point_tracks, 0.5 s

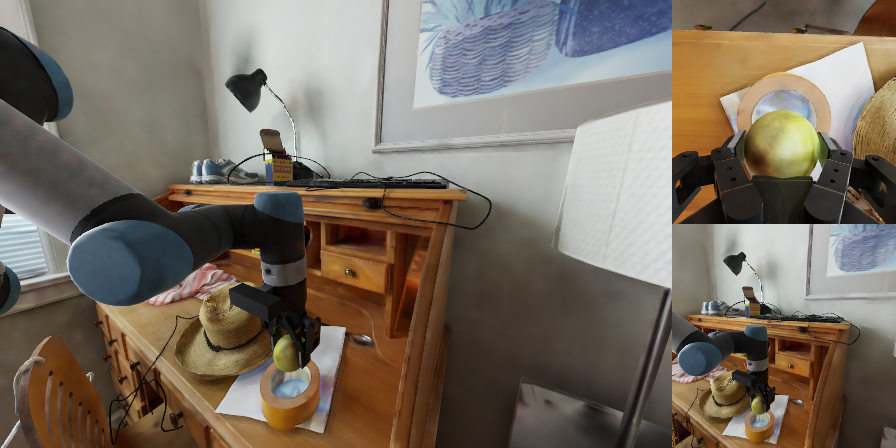R -89 244 412, 1 97 22, -85 -11 52, 61. Camera 436, 1 -98 -19
0: (286.2, 294.7, 0.386)
1: (306.2, 360.0, 0.392)
2: (275.4, 342.5, 0.433)

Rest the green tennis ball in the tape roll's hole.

0: (285.8, 294.2, 0.389)
1: (297.1, 354.8, 0.404)
2: (281.7, 346.2, 0.425)
